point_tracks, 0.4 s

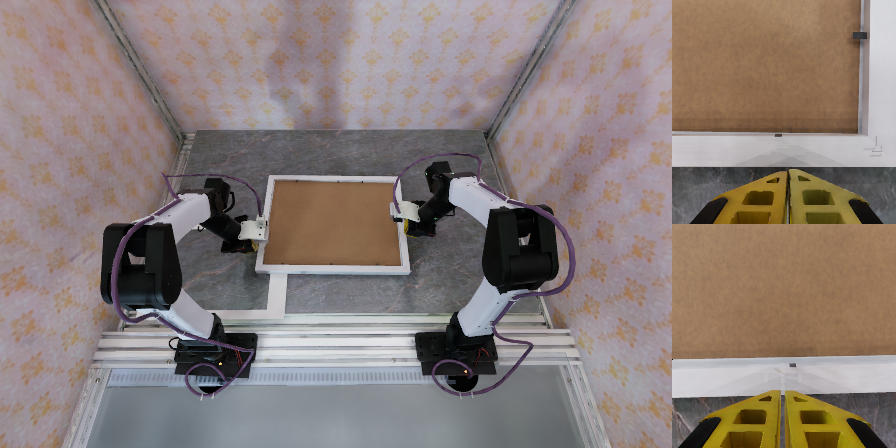R 211 19 903, -37 45 81, 5 -86 50, 0. L -236 65 884, 41 47 79, -1 86 -51, 0. Camera 852, 0 -49 -87
0: (433.5, 210.7, 0.806)
1: (408.0, 233.4, 0.898)
2: (407.6, 227.5, 0.908)
10: (225.1, 227.4, 0.789)
11: (253.3, 249.6, 0.878)
12: (254.3, 243.4, 0.889)

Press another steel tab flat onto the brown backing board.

0: (431.4, 210.5, 0.813)
1: (404.7, 232.4, 0.904)
2: (404.3, 226.4, 0.914)
10: (225.9, 225.1, 0.792)
11: (253.9, 247.5, 0.882)
12: (255.0, 241.3, 0.892)
